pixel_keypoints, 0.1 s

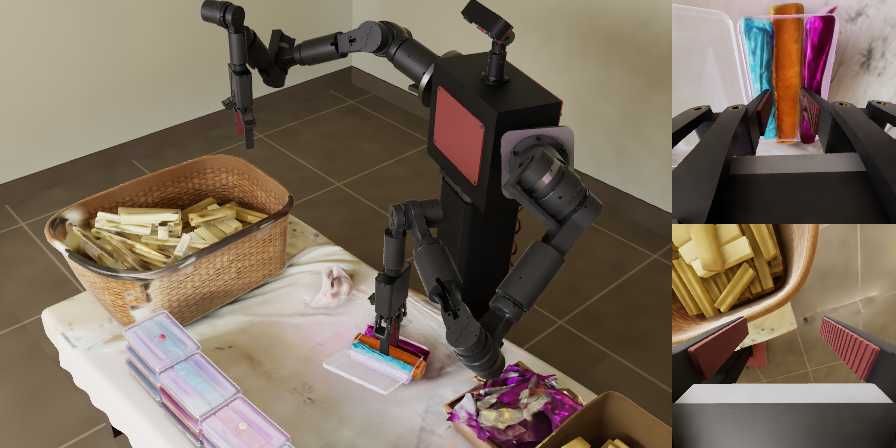R -255 -233 2189, 1 83 56, -36 -52 78, 86. L 124 283 1822, -1 83 56, 54 -47 70, 35. Camera 1313, 0 -83 -56

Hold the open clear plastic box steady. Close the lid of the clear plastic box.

R407318500415389500405365500 L555618498559666500546689497
